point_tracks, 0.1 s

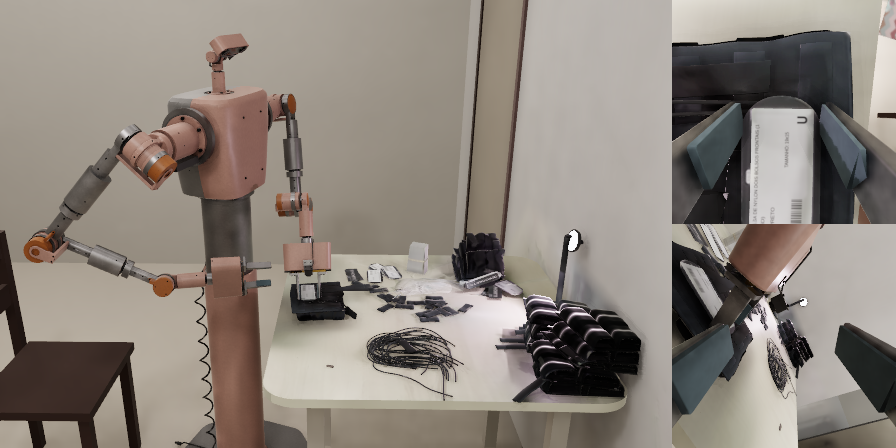R -205 149 1849, 98 -6 17, 7 -73 -68, 70. L -83 216 1914, 4 100 -8, -100 3 -9, 53. Camera 917, 0 -94 -34
0: (225.5, 277.6, 1.829)
1: (266.8, 284.5, 1.880)
2: (266.6, 264.0, 1.819)
10: (307.3, 255.4, 1.925)
11: (296.9, 295.1, 1.911)
12: (320.6, 294.1, 1.918)

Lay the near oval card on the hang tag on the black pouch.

10: (307.7, 257.8, 1.927)
11: (297.5, 297.4, 1.914)
12: (320.4, 296.5, 1.920)
